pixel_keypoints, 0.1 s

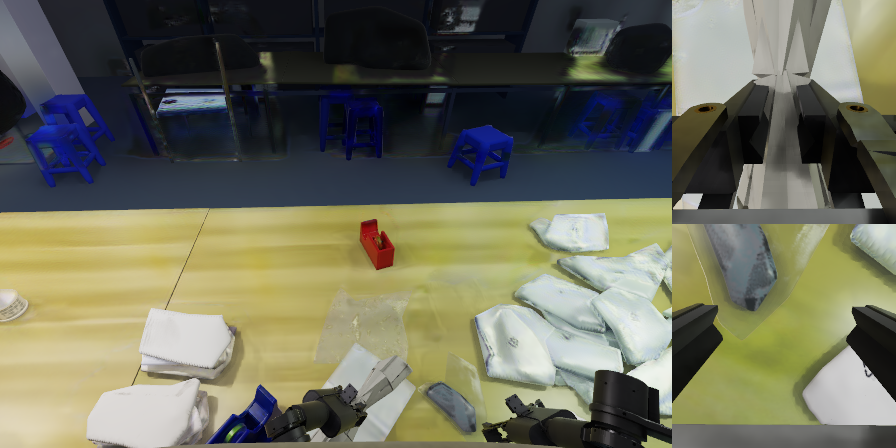R 388 455 745, 0 45 90, 92 -35 17, 75. L 51 453 809, 41 37 83, 69 47 -55, 16. Base. Camera 962, -1 -76 -66

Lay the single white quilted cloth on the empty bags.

R693800500647806499683776501 L501779512522775516517766505 B500500500
